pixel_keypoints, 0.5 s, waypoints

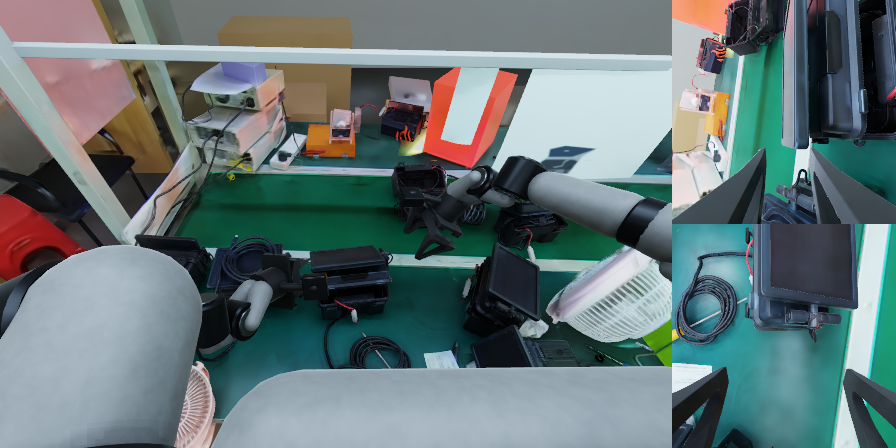R 172 40 663, -52 69 50, -11 -64 76, 79. L -64 92 632, 51 -17 84, 10 99 14, 30. Base. Camera 713, 1 -70 -72

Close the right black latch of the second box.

R616468500585553496571504504 L463659449491633474492595466 B500500500
